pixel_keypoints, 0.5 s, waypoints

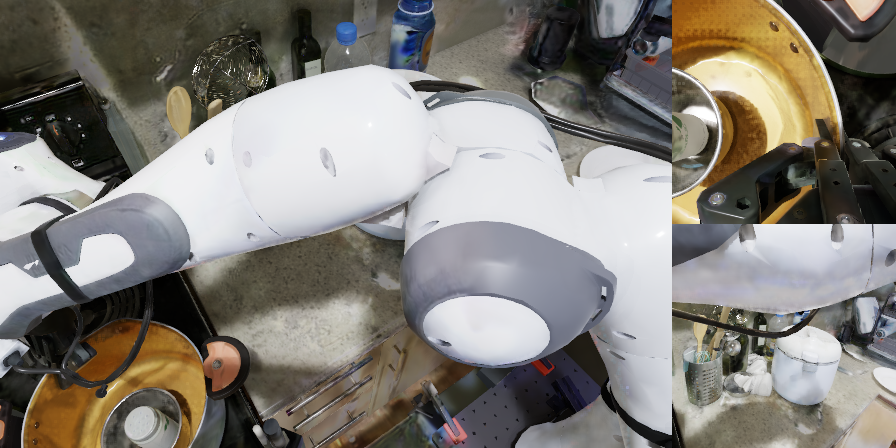R -374 211 630, -12 85 52, -88 -34 34, 5. Camera 784, 0 -59 -81

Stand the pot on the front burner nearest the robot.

R209634497230739494220729491
